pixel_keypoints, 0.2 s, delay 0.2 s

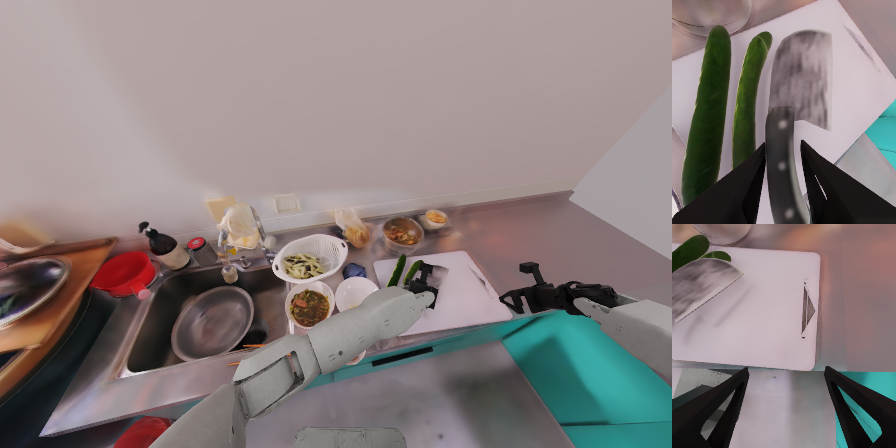R 595 242 682, -11 29 95, 98 -15 16, 89. L 313 258 757, 39 30 87, 86 20 -46, 39. Base. Camera 998, 0 -72 -69

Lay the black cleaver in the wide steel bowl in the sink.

R717611500 L584604492587604505582602482
